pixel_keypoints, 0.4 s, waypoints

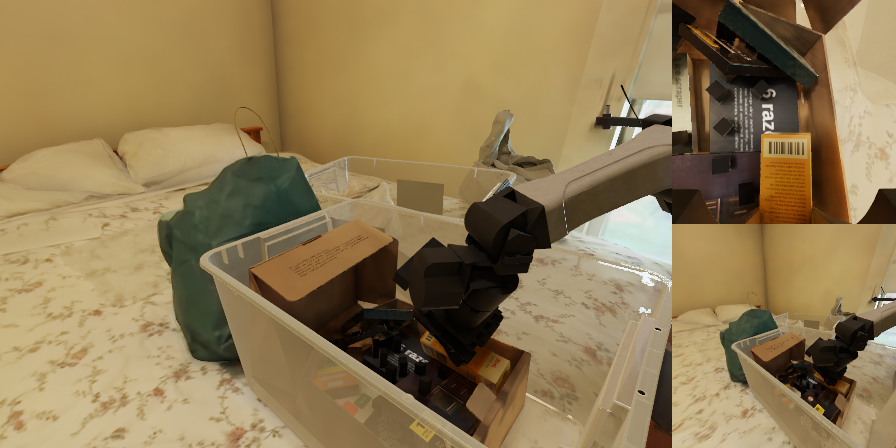R 204 201 564, -9 60 79, 71 -52 48, 42. Camera 449, 0 -91 -42

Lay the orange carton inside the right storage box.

R679593454620668449641637455
